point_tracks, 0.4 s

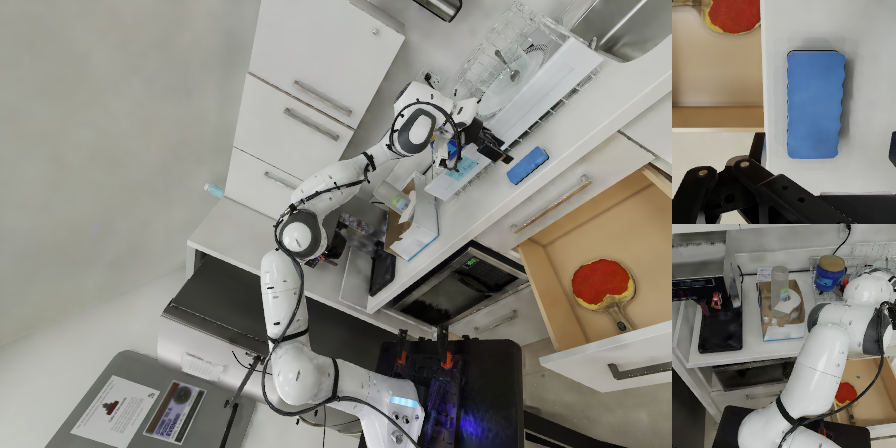R 479 -199 757, 89 43 15, 20 -67 72, 87. Camera 544, -89 -43 -15
0: (471.7, 132.9, 0.739)
1: (511.7, 162.9, 0.719)
2: (501.8, 144.5, 0.796)

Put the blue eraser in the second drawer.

0: (483.6, 141.1, 0.749)
1: (523.2, 171.1, 0.729)
2: (512.6, 152.1, 0.806)
